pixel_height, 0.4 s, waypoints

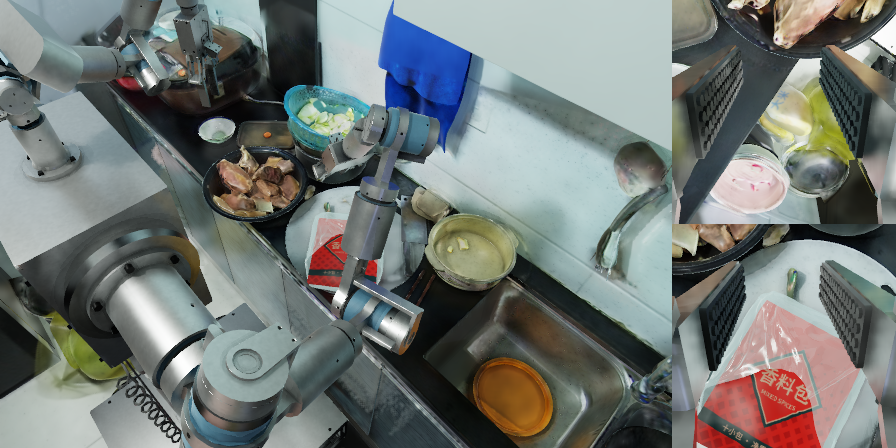R -7 718 744, -19 81 55, 92 -5 39, 40. L -315 682 981, 0 100 0, -26 0 -96, 41. Camera 979, 0 77 64, 100 -1 0

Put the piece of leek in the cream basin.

R327184139482509501501 L211096297500500500502
